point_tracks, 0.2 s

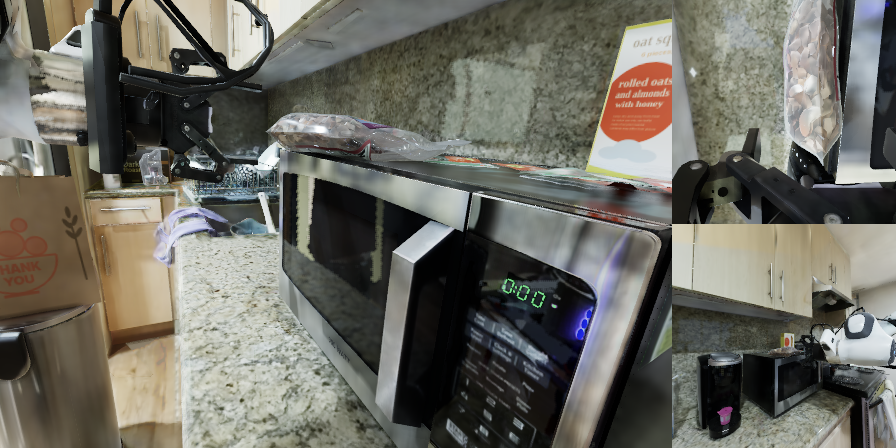R -100 -128 428, 87 -2 49, -11 97 24, 88. Camera 321, 6 -96 -27
0: (155.5, 113.4, 0.369)
1: (262.1, 82.6, 0.415)
2: (257.9, 167.6, 0.441)

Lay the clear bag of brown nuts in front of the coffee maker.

0: (164.8, 115.3, 0.374)
1: (269.1, 84.5, 0.420)
2: (264.6, 168.5, 0.446)
